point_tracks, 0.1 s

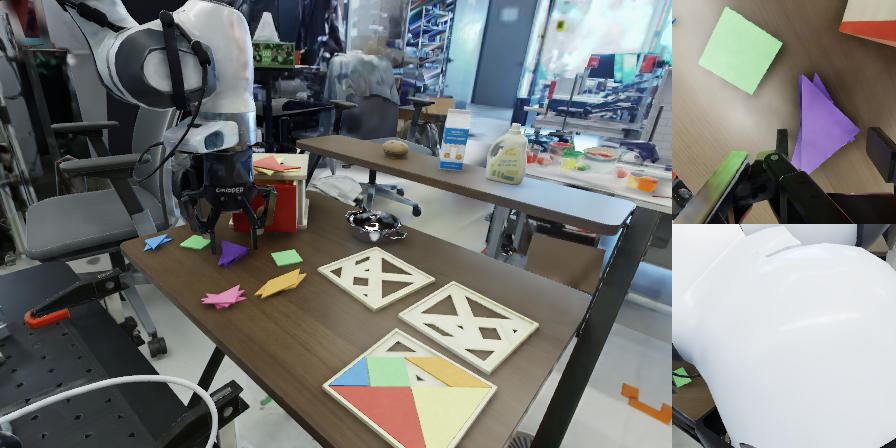R -168 36 634, -4 92 40, 95 -9 30, 61. Camera 318, 4 -91 -41
0: (229.0, 175.5, 0.586)
1: (208.4, 248.5, 0.622)
2: (259.0, 243.3, 0.646)

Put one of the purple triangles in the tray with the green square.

0: (230.3, 175.7, 0.586)
1: (210.2, 248.6, 0.623)
2: (260.8, 243.1, 0.647)
